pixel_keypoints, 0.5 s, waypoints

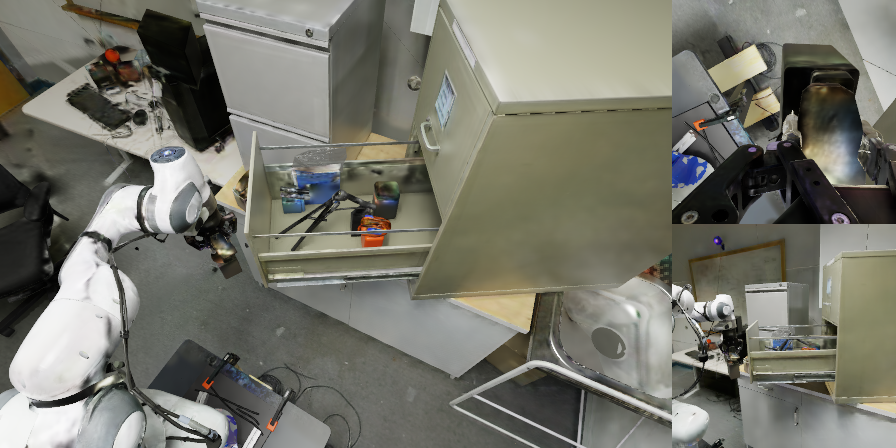R -324 59 990, 4 59 81, 83 -46 30, 39. Camera 1104, 0 -57 -82

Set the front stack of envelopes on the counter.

R380510525388546530394542518
